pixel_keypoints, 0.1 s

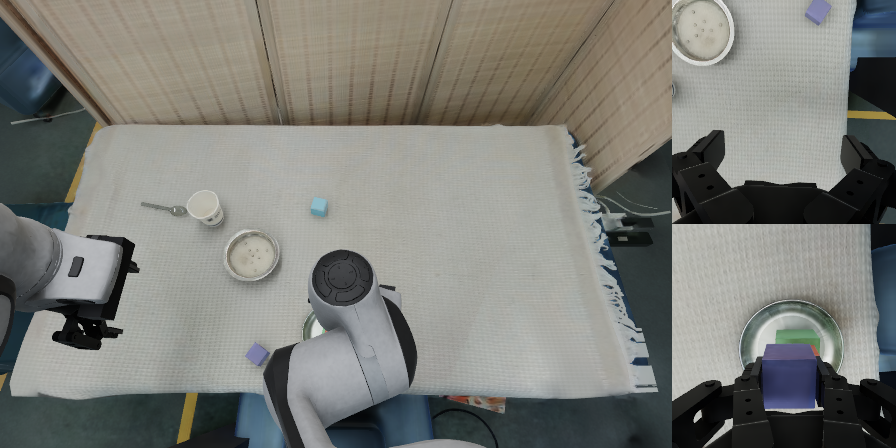R 14 192 702, 2 41 91, -16 90 -40, 33. L -319 113 542, 2 39 92, -5 92 -39, 85. Camera 858, 0 -40 -91

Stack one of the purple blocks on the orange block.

R499635489500644482498660500
